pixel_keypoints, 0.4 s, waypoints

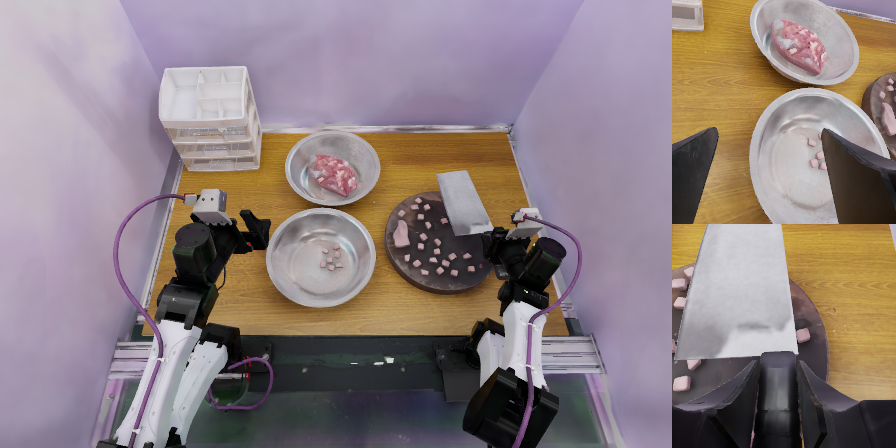R 397 30 941, -7 -67 74, 100 -6 4, 30. L -196 -6 830, 24 -69 68, 94 -1 -34, 86. Camera 965, 0 -50 -87

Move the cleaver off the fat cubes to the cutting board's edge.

R687498595660457587667455587 L390557500
